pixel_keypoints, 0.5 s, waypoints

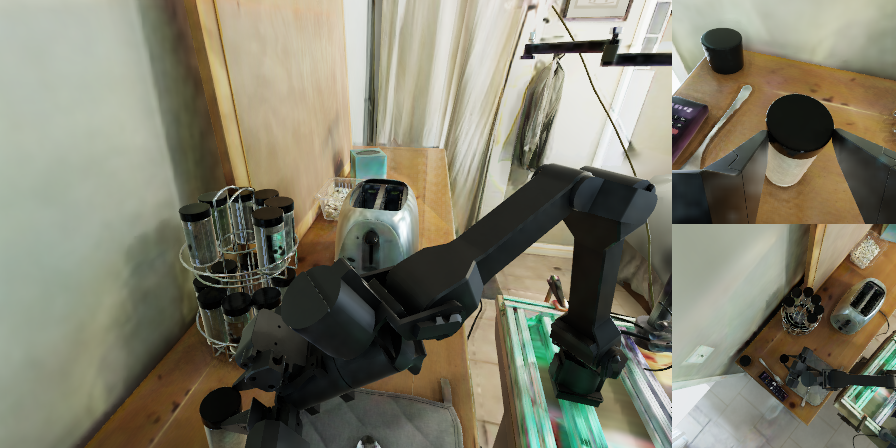R -108 200 380, -83 47 30, 1 -52 86, 37. Camera 435, -2 -90 -44

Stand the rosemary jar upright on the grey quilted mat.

R491718504397808515407746492
